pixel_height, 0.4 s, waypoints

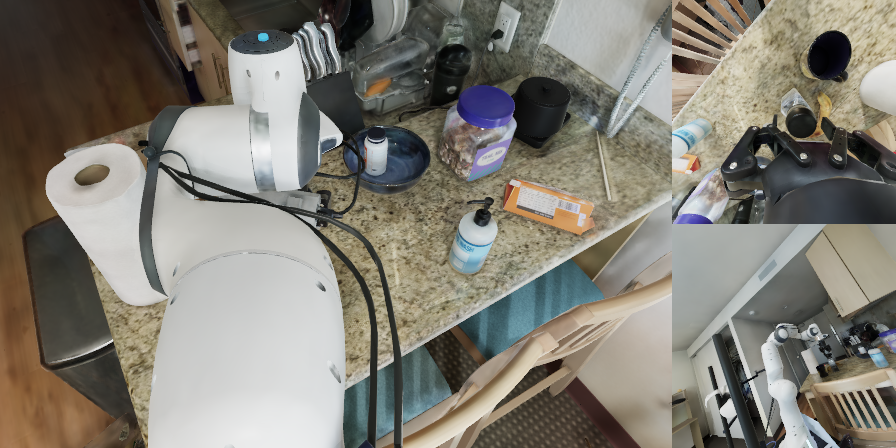R -78 625 468, 1 100 0, -97 1 23, 76. Camera 788, 0 79 61, 100 0 0

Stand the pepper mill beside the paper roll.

R288229162499499501501
